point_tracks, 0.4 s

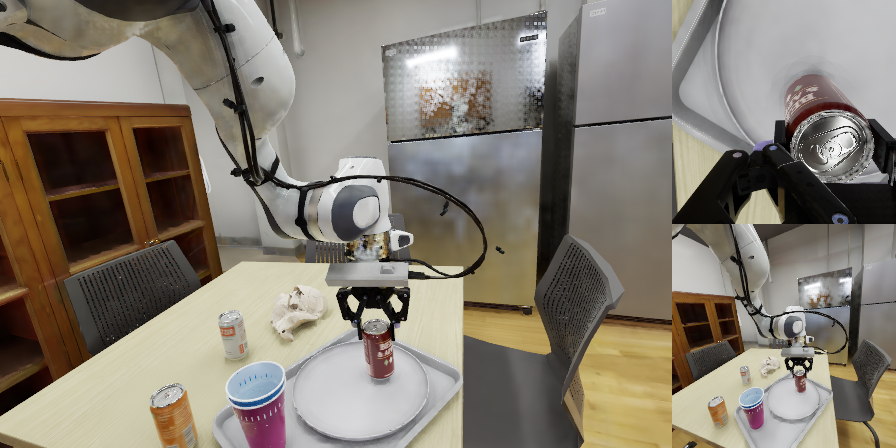R 80 218 681, 11 97 23, -97 6 24, 59. Camera 490, -11 -96 -25
0: (371.3, 278.1, 0.653)
1: (397.1, 335.1, 0.672)
2: (357.1, 334.3, 0.691)

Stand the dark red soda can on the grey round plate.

0: (373.5, 279.4, 0.659)
1: (388.1, 335.2, 0.684)
2: (368.4, 334.7, 0.693)
